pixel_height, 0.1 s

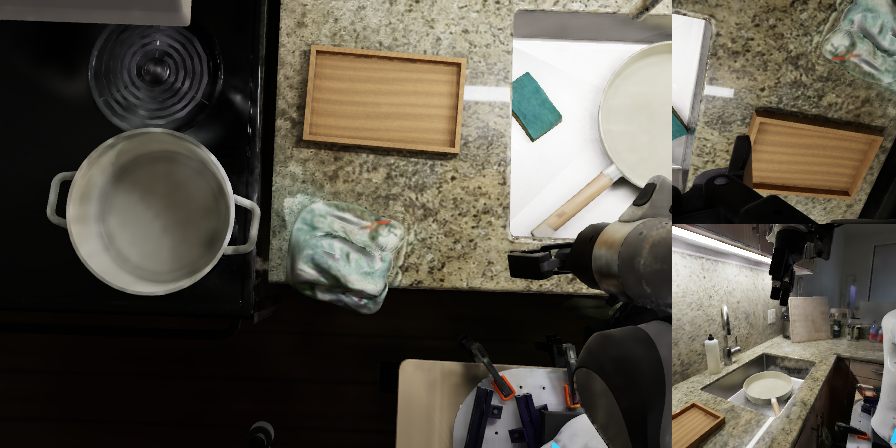R 263 1022 40, -24 97 9, -95 -22 -21, 90. Camera 1400, 0 100 7, 100 0 0

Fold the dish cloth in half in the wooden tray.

R520250341498507497490
